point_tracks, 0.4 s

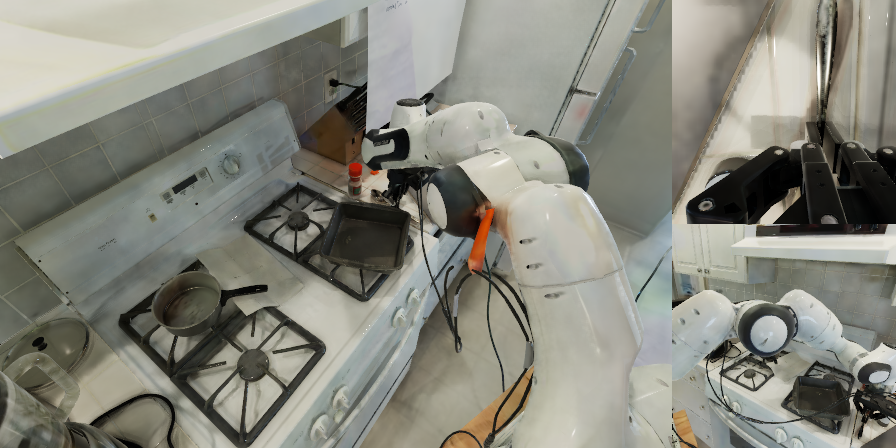R 185 -59 1142, 1 71 70, -67 52 -52, 6. Camera 786, -1 -71 -71
0: (399.4, 174.5, 1.057)
1: (397.4, 203.3, 1.149)
2: (392.5, 207.4, 1.135)

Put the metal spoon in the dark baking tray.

0: (404.3, 163.1, 1.020)
1: (401.2, 194.1, 1.110)
2: (397.7, 197.5, 1.099)
